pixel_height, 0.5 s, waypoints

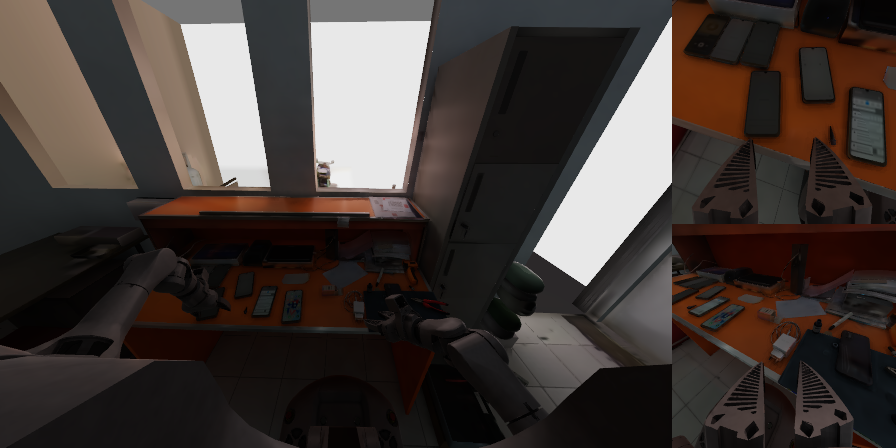R 148 657 482, -37 67 65, 87 0 49, 60. L -495 683 530, -11 93 36, 96 0 29, 101. Base. Camera 735, 0 46 89, 100 0 0

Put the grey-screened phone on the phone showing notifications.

R374318078500500500499 L214311052500500500499 B525496500
